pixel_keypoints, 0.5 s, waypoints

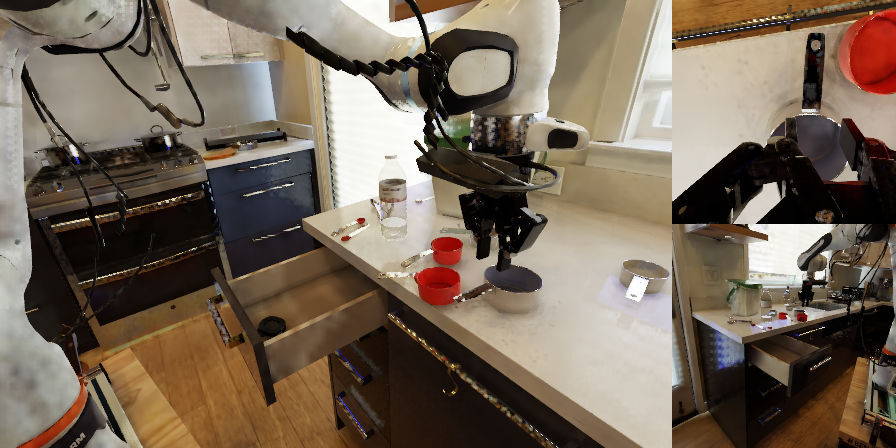R 242 52 508, 10 91 40, -37 -34 86, 37. Camera 372, -8 -91 -41

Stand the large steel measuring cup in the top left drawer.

R661465519666585523640561513
